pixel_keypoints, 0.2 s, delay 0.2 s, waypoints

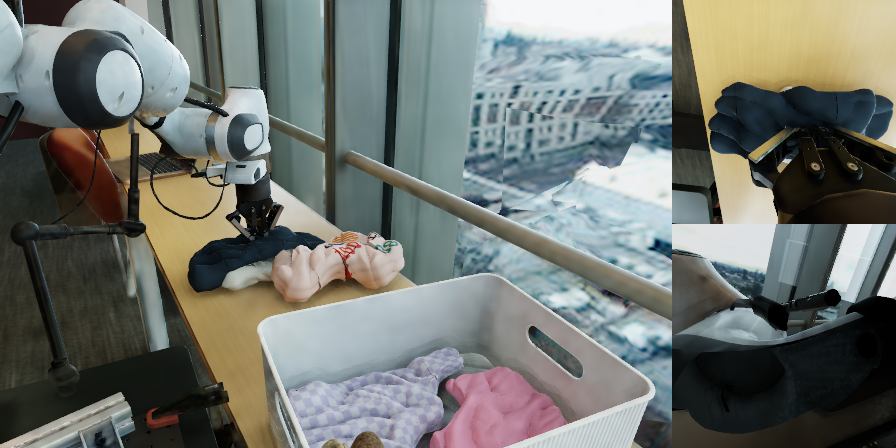R -176 44 1120, 2 91 41, 81 -25 53, 12. Camera 527, 0 -92 -39

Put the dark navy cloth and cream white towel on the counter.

R420470508420544511428540506
